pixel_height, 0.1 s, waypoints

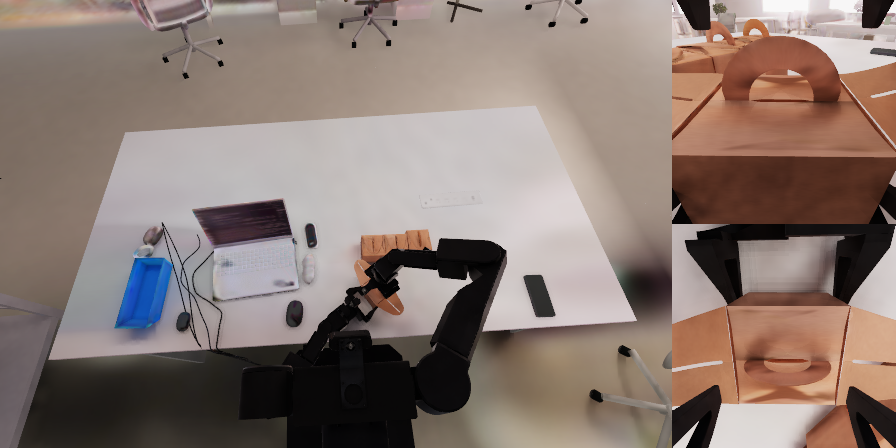R 144 1177 338, -3 100 -4, -58 2 81, 82. L 113 1269 317, 80 10 60, 60 0 -80, 94. Camera 1311, -2 89 45, 100 2 0

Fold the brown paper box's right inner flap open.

R379284133500499500502 L370296042500500500495
